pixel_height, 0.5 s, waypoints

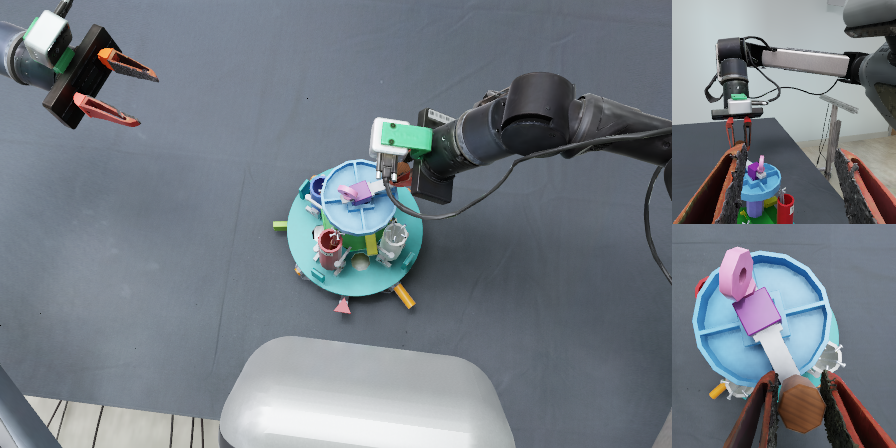R 85 742 273, -50 86 7, 12 -1 99, 21. L -212 604 305, 90 -13 -40, -41 -1 -91, 46. Camera 1027, 0 96 26, 100 0 0

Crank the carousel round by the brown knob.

R404180284498499500489 L141099423500500500501
